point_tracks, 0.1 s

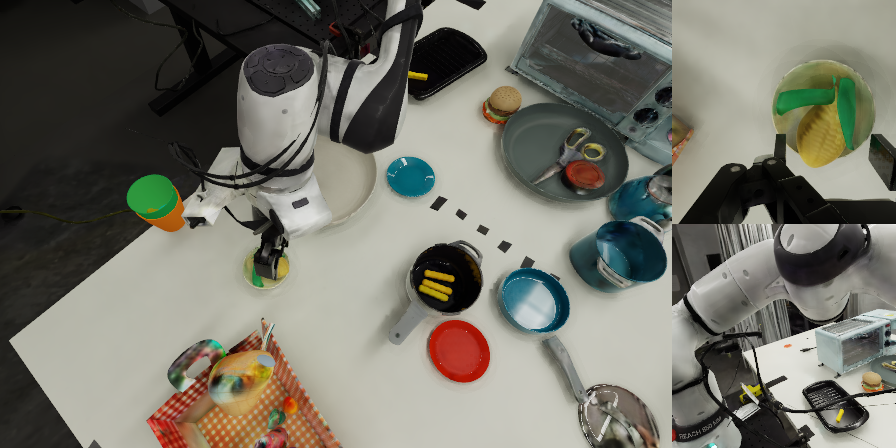R -100 58 631, -13 61 78, 20 -75 63, 63. Camera 654, 0 -45 -89
0: (277.4, 213.3, 0.537)
1: (269.0, 279.5, 0.605)
2: (283.7, 239.4, 0.657)

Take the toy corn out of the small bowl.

0: (278.4, 221.0, 0.546)
1: (269.0, 285.4, 0.613)
2: (284.5, 246.1, 0.665)
